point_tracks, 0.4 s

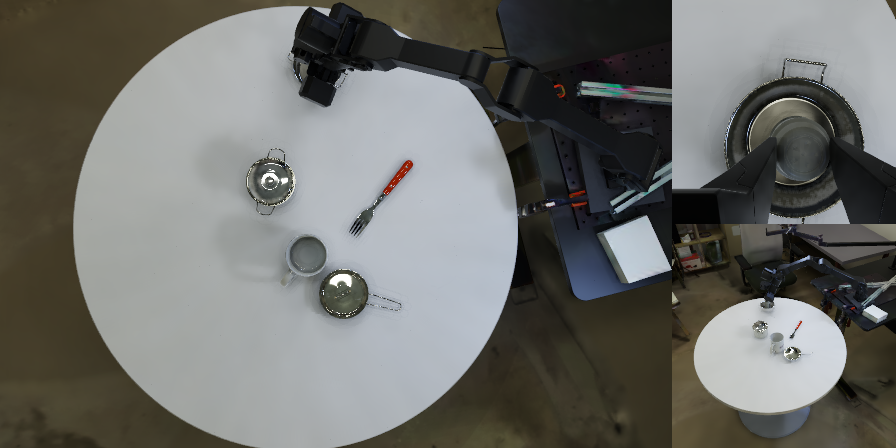R -34 -321 1396, -38 -12 92, 36 -93 3, 27. Camera 1468, 0 -4 -100
0: (342.4, 53.0, 1.286)
1: (314.2, 70.2, 1.395)
2: (322.9, 48.0, 1.397)

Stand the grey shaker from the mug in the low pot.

0: (342.4, 53.0, 1.286)
1: (313.0, 73.3, 1.395)
2: (324.1, 44.9, 1.397)
